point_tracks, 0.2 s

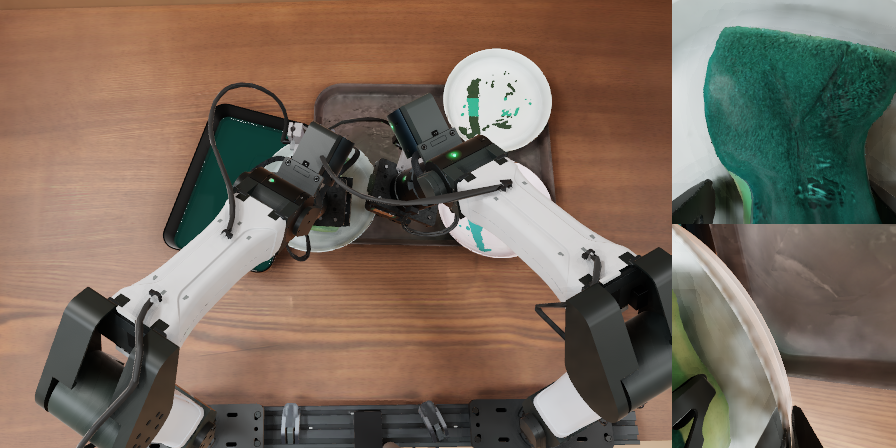R 59 -27 853, -43 17 89, 88 32 36, 4. L -28 -41 858, 12 -10 99, 99 8 -11, 69. Camera 920, -2 -30 -95
0: (420.6, 187.6, 0.746)
1: (368.8, 203.3, 0.849)
2: (382.5, 208.7, 0.857)
10: (303.8, 201.4, 0.740)
11: (347.1, 198.4, 0.853)
12: (288.1, 194.2, 0.863)

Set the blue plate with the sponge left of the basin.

0: (421.2, 190.6, 0.750)
1: (370.9, 206.7, 0.853)
2: (382.4, 211.2, 0.860)
10: (292.2, 184.4, 0.689)
11: (344.0, 182.8, 0.800)
12: (281.0, 179.2, 0.814)
